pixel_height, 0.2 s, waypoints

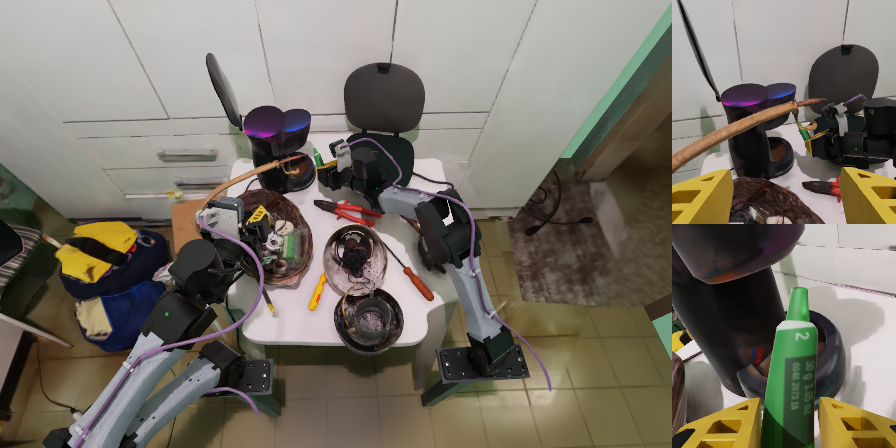R -57 841 725, -74 29 61, 68 26 69, 25. L -190 600 415, 20 6 98, 98 -1 -20, 51. Camera 957, -2 85 53, 100 2 0

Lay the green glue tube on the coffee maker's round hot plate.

R310166095504504511497 L246209357500500500499
